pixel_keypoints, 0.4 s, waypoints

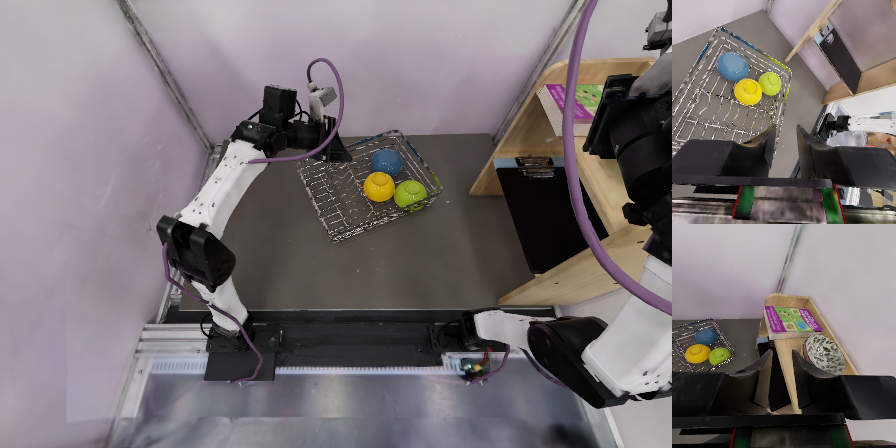R 398 -158 402, 36 -75 56, 88 8 -46, 32. L 23 -173 710, 87 -7 48, 47 35 -81, 31. Camera 854, -4 -49 -87

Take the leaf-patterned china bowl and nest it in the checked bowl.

R797415504752339509804333504 L465393500515399495503395504
